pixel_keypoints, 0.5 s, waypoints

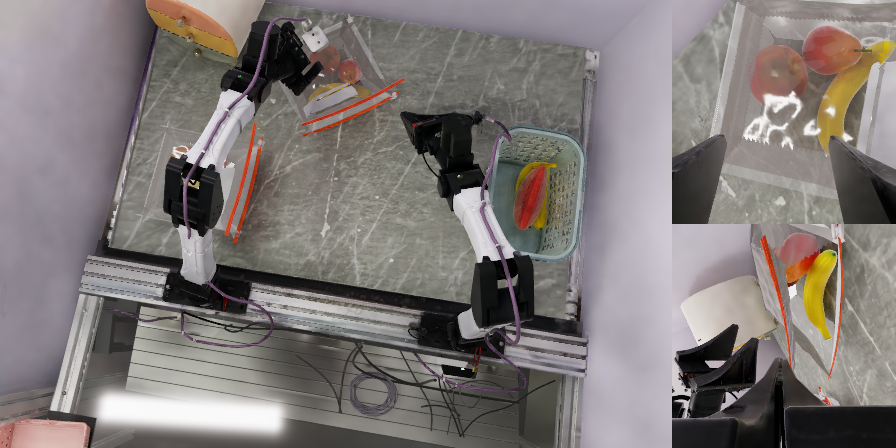R 160 -240 1267, -26 -72 65, 12 64 76, 0. L -74 -372 1306, 59 -45 67, 59 80 3, 75. Camera 1371, 0 -20 -98

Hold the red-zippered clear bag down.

R587385505569330506570341506 L446279544495287533469240547
